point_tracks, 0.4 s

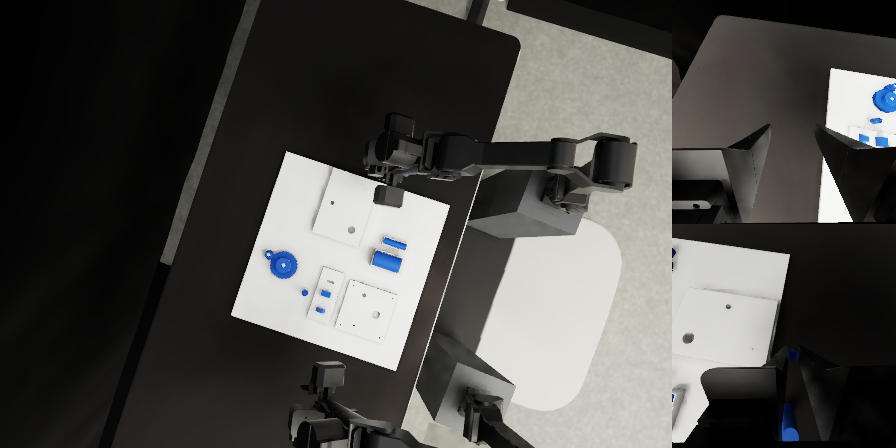R 82 -131 1146, -52 -5 85, 15 -99 3, 9. L -62 347 1048, -57 -4 82, 12 -99 4, 50. Camera 1196, 0 -4 -100
0: (410.1, 159.8, 1.044)
1: (373.3, 169.6, 1.146)
2: (375.3, 156.1, 1.147)
10: (339.4, 422.7, 0.949)
11: (306.5, 383.7, 1.049)
12: (302.1, 419.4, 1.046)

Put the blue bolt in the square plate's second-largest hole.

0: (411.9, 168.4, 1.011)
1: (374.4, 177.4, 1.113)
2: (375.3, 167.6, 1.114)
10: (339.4, 422.7, 0.949)
11: (306.6, 383.6, 1.049)
12: (302.1, 419.4, 1.047)
